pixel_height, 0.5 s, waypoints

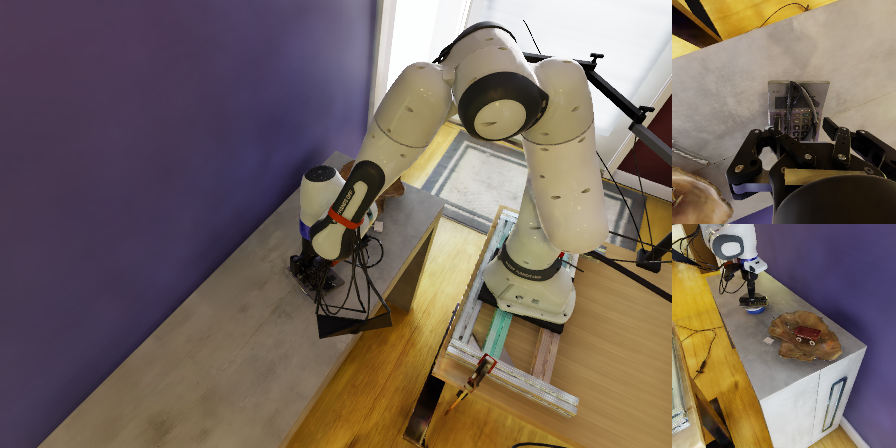R -62 968 588, -7 99 -14, -80 -14 -58, 77. Camera 1032, 0 79 62, 100 0 0

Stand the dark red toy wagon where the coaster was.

R316255140500501500499
